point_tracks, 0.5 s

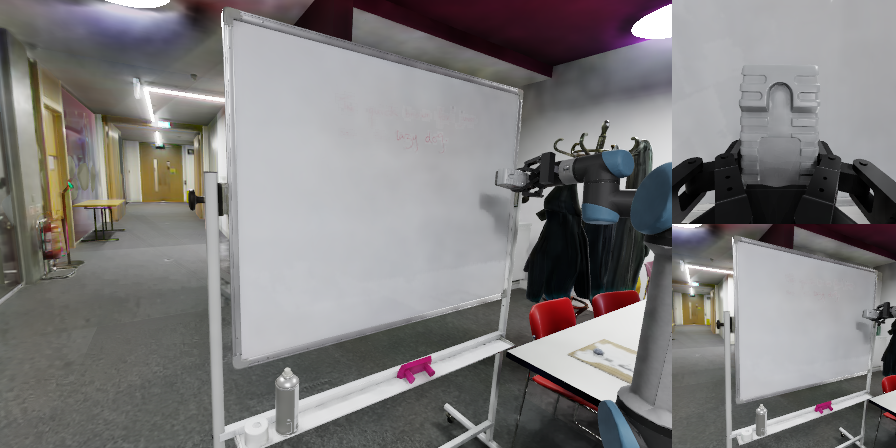R 630 -151 1059, -39 3 92, 13 -99 9, 52. Camera 639, 3 -99 -14
0: (553.3, 174.5, 0.949)
1: (516.2, 190.7, 1.056)
2: (517.9, 170.6, 1.062)

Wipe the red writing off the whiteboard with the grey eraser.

0: (558.0, 154.7, 0.893)
1: (517.0, 163.2, 1.000)
2: (517.8, 153.3, 0.996)
